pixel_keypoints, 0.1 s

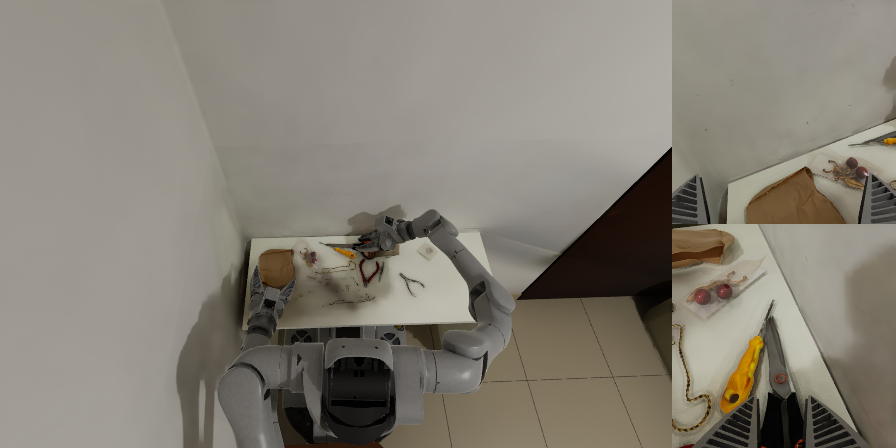R 97 79 1512, -70 25 67, 24 -81 54, 34. L -200 169 1261, 5 -56 83, 94 30 15, 119. Camera 1340, 1 -55 -83

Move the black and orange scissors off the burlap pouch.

R547520502522537504525523500 L433616500459584499420568501
